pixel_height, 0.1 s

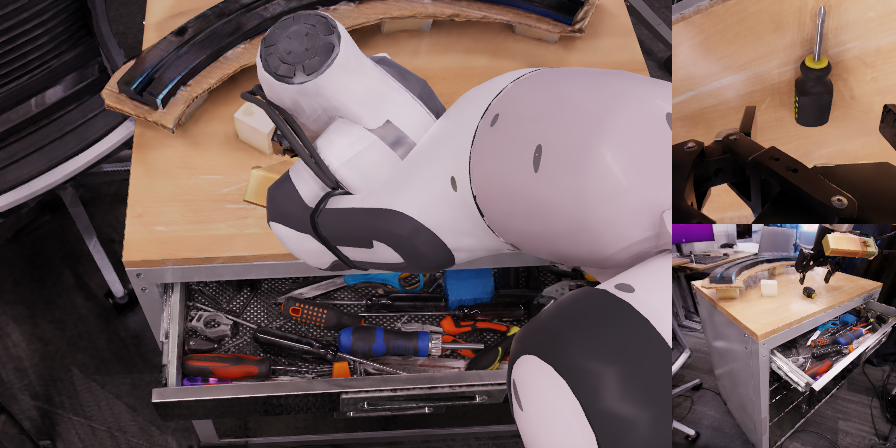R 9 818 591, 11 94 31, -94 0 34, 84. Camera 871, 0 84 54, 100 0 0

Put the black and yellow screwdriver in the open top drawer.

R344171054501500499500
